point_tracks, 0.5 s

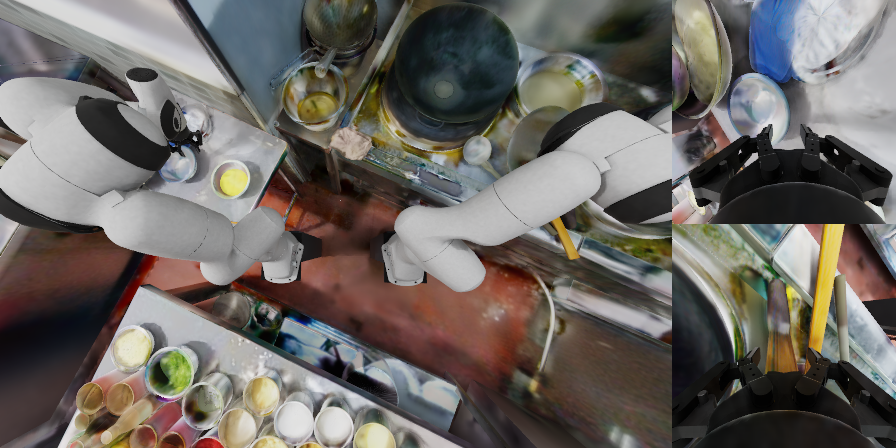R 894 -114 757, -9 16 98, -97 22 -12, 74. L -597 -297 856, -25 30 92, 83 -42 37, 45. Camera 864, -7 -12 -99
0: (632.8, 180.6, 0.639)
1: (594.1, 189.9, 0.763)
2: (572.7, 195.2, 0.751)
10: (176.7, 130.2, 0.746)
11: (198.3, 148.9, 0.868)
12: (181.0, 153.6, 0.844)

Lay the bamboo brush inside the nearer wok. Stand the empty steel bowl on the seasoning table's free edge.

0: (608.0, 188.3, 0.701)
1: (575.8, 195.6, 0.825)
2: (556.2, 201.5, 0.812)
10: (182.5, 137.0, 0.801)
11: (201.8, 153.6, 0.923)
12: (185.6, 158.2, 0.899)
